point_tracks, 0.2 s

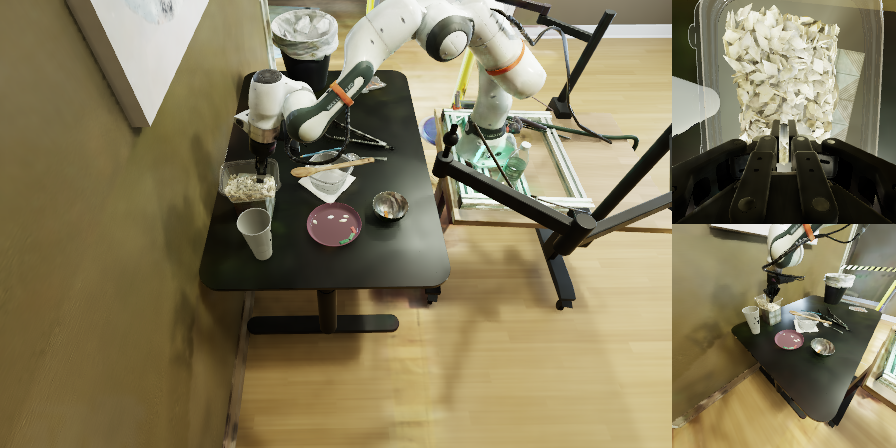R -237 -143 1169, -20 64 74, -13 -77 63, 10. Camera 1037, 0 -60 -80
0: (262.2, 147.9, 1.080)
1: (260.2, 181.6, 1.160)
2: (260.2, 175.0, 1.179)

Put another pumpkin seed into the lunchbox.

0: (262.9, 147.5, 1.079)
1: (261.2, 180.0, 1.163)
2: (261.2, 175.6, 1.175)
